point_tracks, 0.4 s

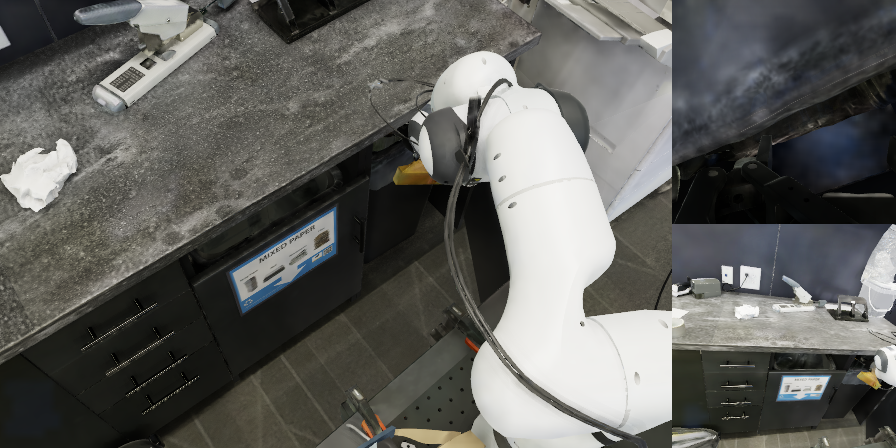R 129 -249 1463, -43 -42 80, -89 3 -46, 85. Camera 942, 0 -53 -85
0: (416.9, 135.0, 1.367)
1: (408.5, 120.8, 1.487)
2: (371.1, 118.6, 1.439)

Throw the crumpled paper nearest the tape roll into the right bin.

0: (416.3, 134.3, 1.367)
1: (408.4, 120.2, 1.487)
2: (370.1, 117.8, 1.438)
